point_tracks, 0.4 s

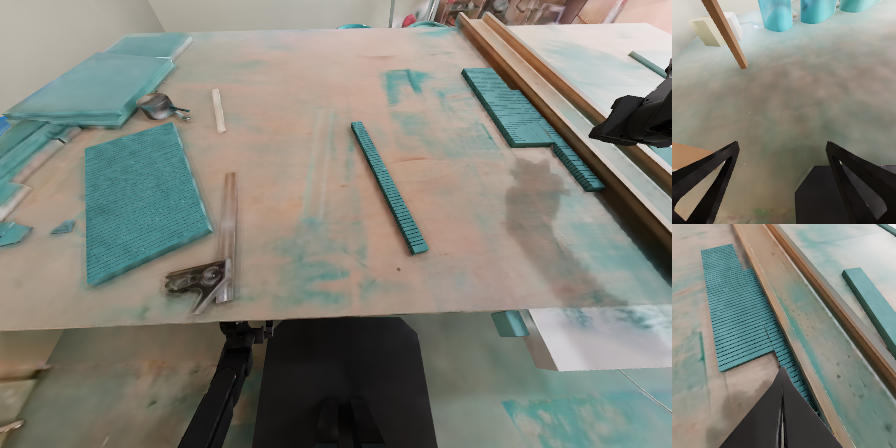R 558 -199 429, 27 -25 93, 93 32 -18, 0. L -270 283 660, -8 -47 88, 99 7 13, 100. Base. Camera 362, 0 -50 -87
0: (669.6, 117.1, 0.318)
1: (592.7, 129.5, 0.431)
2: (603.7, 131.6, 0.428)
10: (241.2, 347.6, 0.554)
11: (272.2, 311.0, 0.668)
12: (234.1, 310.3, 0.652)
base: (0.000, 0.000, 0.000)

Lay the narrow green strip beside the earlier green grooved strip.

0: (643.3, 104.1, 0.342)
1: (577.9, 119.0, 0.455)
2: (588.2, 121.1, 0.451)
10: (241.2, 347.6, 0.554)
11: (272.2, 310.9, 0.668)
12: (234.1, 310.3, 0.652)
base: (0.000, 0.000, -0.001)
